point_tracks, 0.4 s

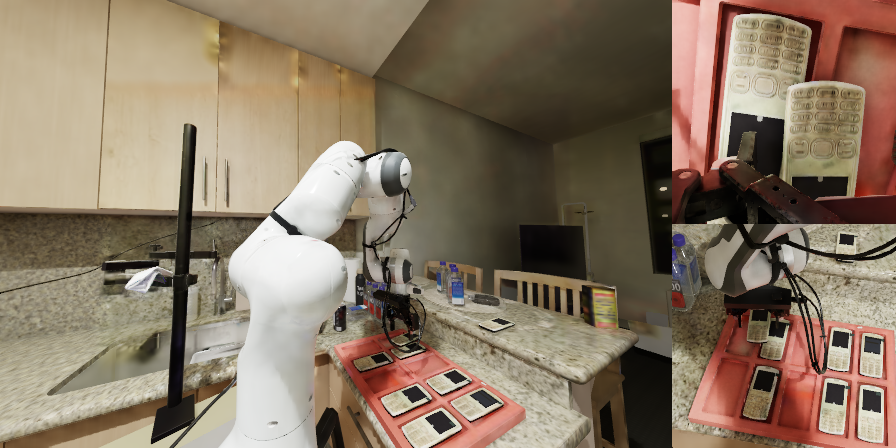R 264 449 760, -1 100 -9, -53 7 85, 86. Camera 467, -1 -100 5
0: (400.7, 304.3, 0.770)
1: (412.8, 341.0, 0.715)
2: (391.1, 329.7, 0.804)

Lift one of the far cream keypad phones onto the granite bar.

0: (400.9, 308.1, 0.774)
1: (413.6, 344.8, 0.718)
2: (392.1, 333.4, 0.809)
